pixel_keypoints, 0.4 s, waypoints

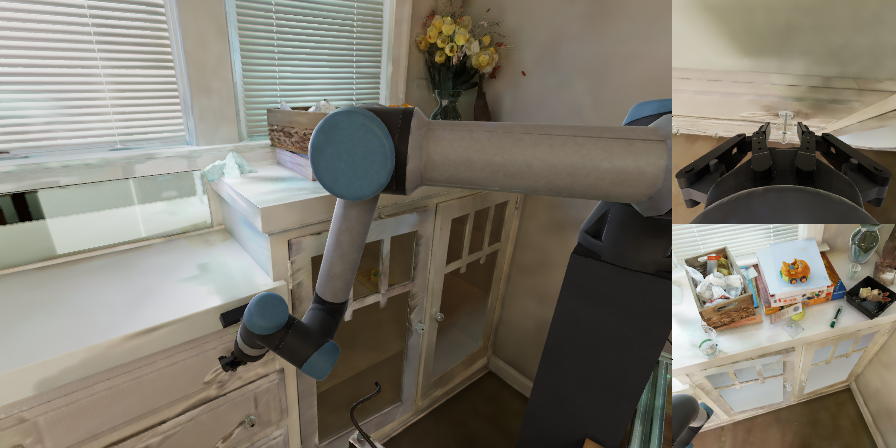R -223 333 837, -34 60 72, 79 -23 57, 43. Camera 637, 0 -93 -38

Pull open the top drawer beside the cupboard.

R417679505397712508420696502
